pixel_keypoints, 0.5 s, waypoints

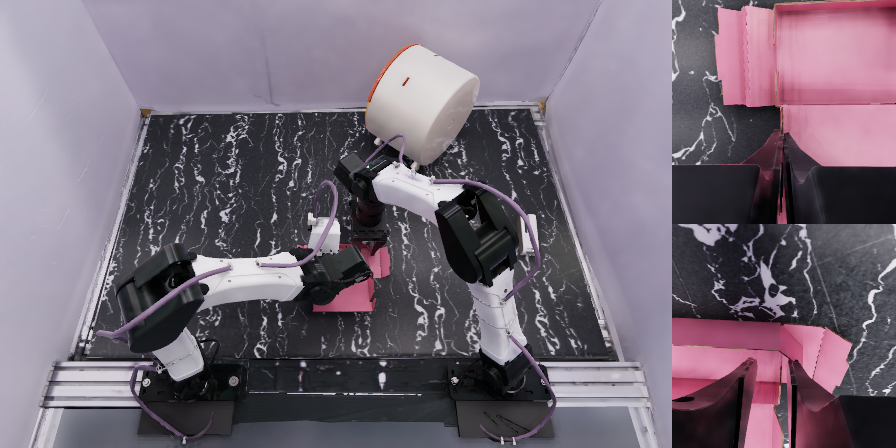R 70 53 1054, -3 46 89, 100 -1 4, 24. L -41 115 990, -6 -19 98, 100 6 8, 2. Camera 966, -1 -51 -86

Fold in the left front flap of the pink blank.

R533486494520524495541523493 L483607500485579500477578500
